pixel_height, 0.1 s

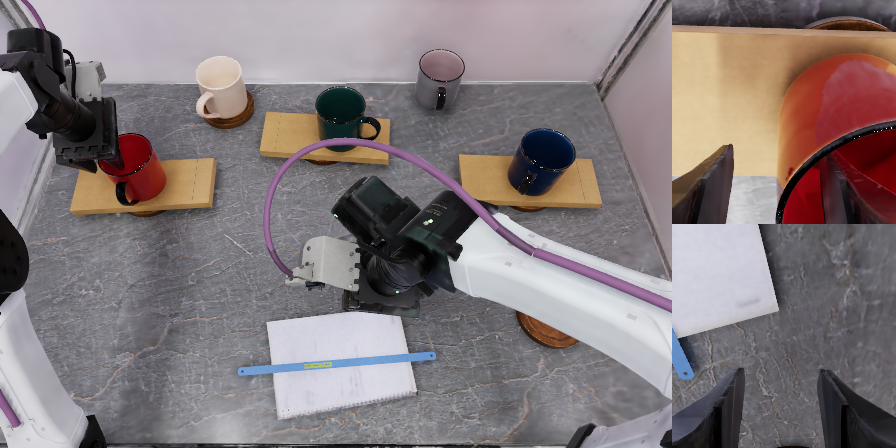R 78 621 237, -20 97 15, 7 -14 99, 37. L -395 630 475, -3 93 38, 100 -1 9, 40. Camera 718, 0 87 49, 100 1 0

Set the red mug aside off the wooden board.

R415343060485487477499 L105161093501500501501
